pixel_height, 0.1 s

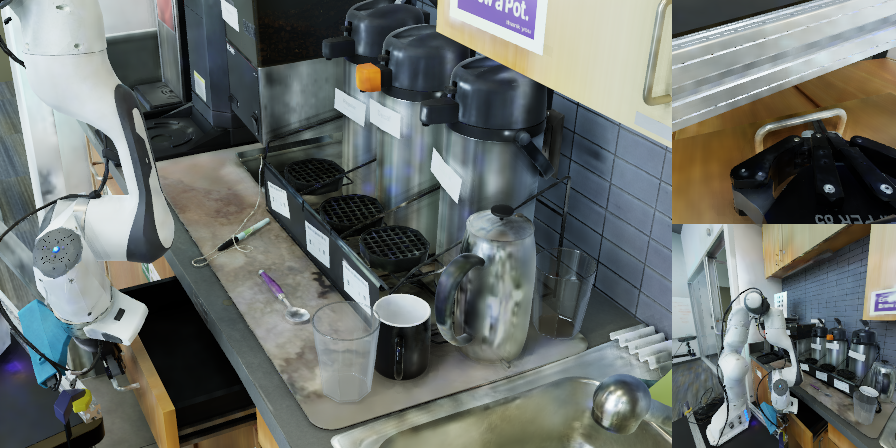R -366 920 1197, 5 90 44, -41 -39 83, 0. Camera 973, 0 48 88, 100 1 0

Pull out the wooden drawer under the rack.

R107369052500500500500
